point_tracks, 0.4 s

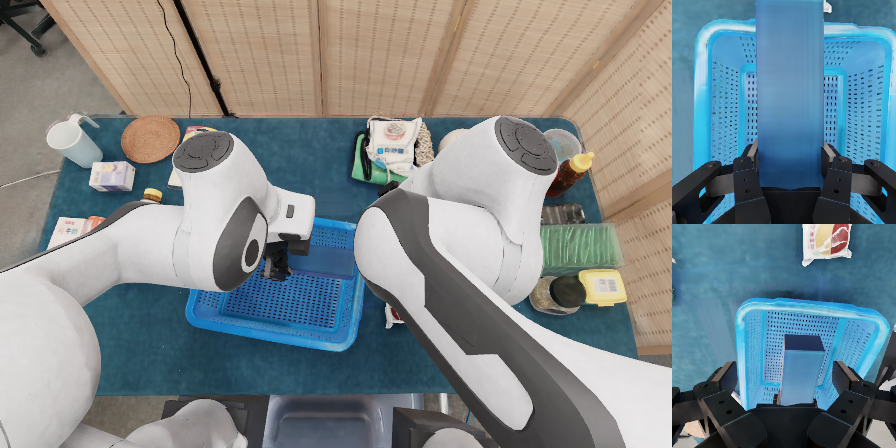R 63 27 619, -33 30 89, -6 94 -34, 85. L -90 61 686, 17 44 88, -12 90 -42, 46. Camera 839, 0 -37 -93
0: (408.9, 217.3, 0.512)
1: (373.7, 211.4, 0.637)
2: (372.1, 269.8, 0.601)
10: (267.5, 229.6, 0.580)
11: (285.8, 272.9, 0.672)
12: (291.8, 240.4, 0.700)

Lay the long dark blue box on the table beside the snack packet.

0: (407.8, 218.0, 0.509)
1: (370.8, 213.3, 0.633)
2: (369.7, 271.8, 0.595)
10: (279.7, 221.2, 0.571)
11: (298.7, 257.0, 0.670)
12: (300.2, 244.1, 0.682)
